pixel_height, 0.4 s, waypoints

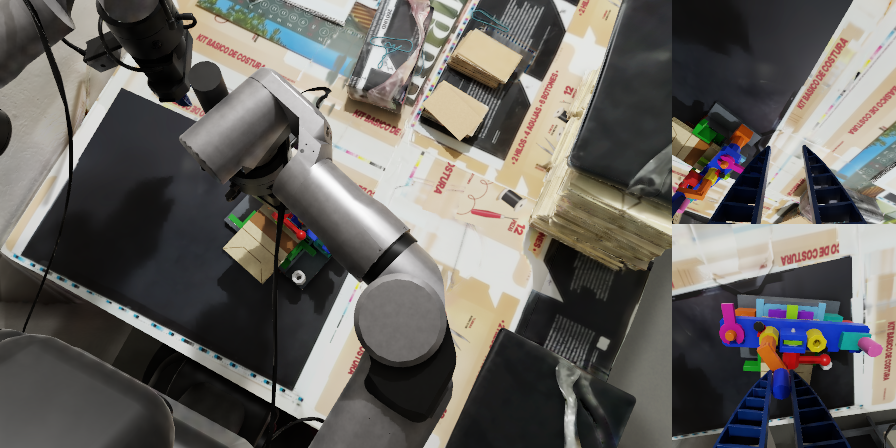R -102 797 215, 0 100 0, 80 0 -60, 18. L -240 783 395, 6 100 -7, -6 7 100, 32. Camera 971, 0 98 22, 100 0 0

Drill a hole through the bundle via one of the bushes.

R264197175500500500495 L190092187500500500499
